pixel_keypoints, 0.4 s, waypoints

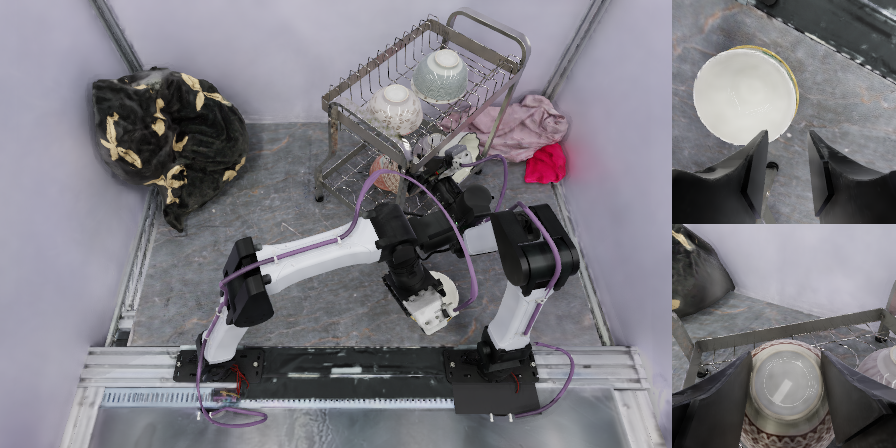R 186 -152 970, -56 -80 23, 82 -47 33, 56. L 158 150 824, 36 73 58, -88 48 -6, 31. Camera 954, -3 -50 -87

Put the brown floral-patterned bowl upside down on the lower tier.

R606463499570410506581401493 L565555505560622508585608510
